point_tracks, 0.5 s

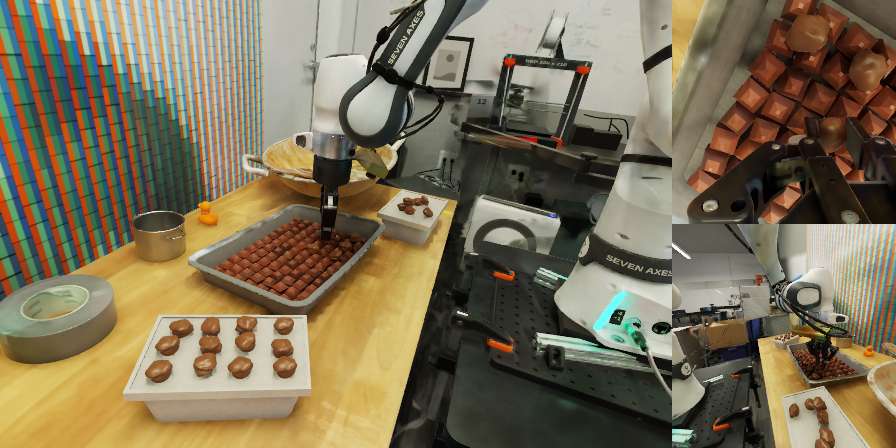R -21 16 811, -9 90 43, 4 44 -90, 21. Camera 414, 9 -90 -43
0: (331.1, 178.0, 0.759)
1: (326.0, 227.3, 0.829)
2: (326.4, 236.2, 0.792)

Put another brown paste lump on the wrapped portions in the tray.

0: (332.5, 178.5, 0.759)
1: (327.6, 227.9, 0.828)
2: (328.0, 236.7, 0.791)
